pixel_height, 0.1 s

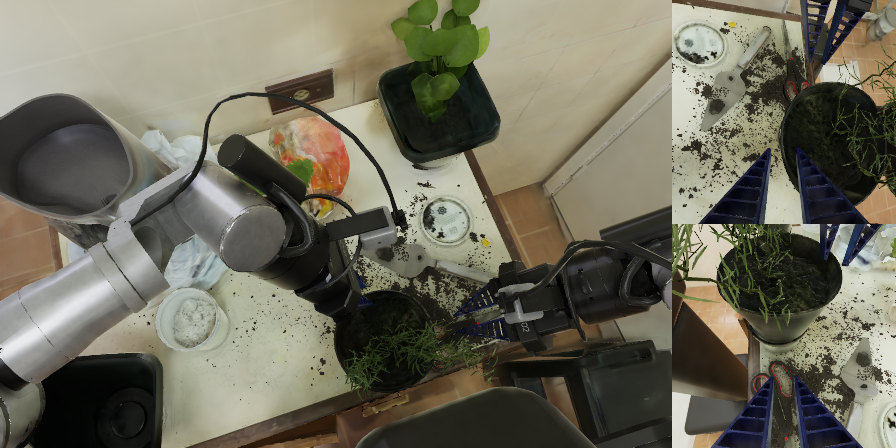R 182 717 97, -77 61 -18, -22 0 97, 22. L 40 675 131, 57 81 -11, 24 -29 -93, 27. Camera 840, 0 95 32, 100 0 0

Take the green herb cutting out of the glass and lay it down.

R462322123500500500499 L348280206501494497500
